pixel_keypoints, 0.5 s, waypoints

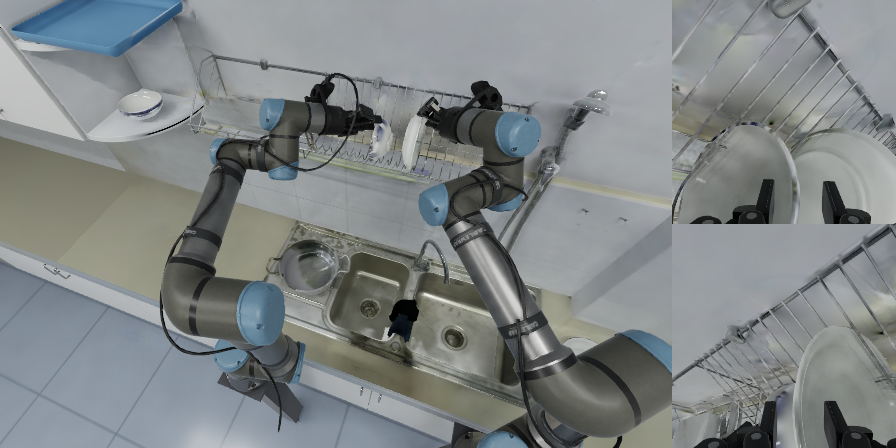R 233 -275 882, -31 -38 87, 69 54 48, 34. L 108 -286 963, 87 -10 48, 45 -23 -86, 34. Camera 1400, -4 -59 -80

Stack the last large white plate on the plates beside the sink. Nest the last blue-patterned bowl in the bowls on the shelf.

R613349517584337525588344506 L505346508543347523540352492
